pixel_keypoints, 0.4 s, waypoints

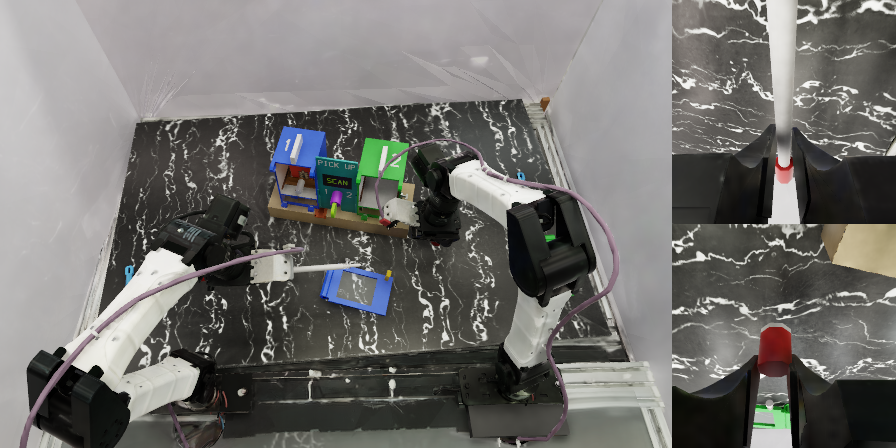R 238 30 1032, -6 52 86, -1 -86 52, 23. L -207 99 907, 17 27 95, 4 96 -28, 10. Camera 967, -3 -51 -86

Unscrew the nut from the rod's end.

R621480520611530523609512516 L369558500395582502396568498
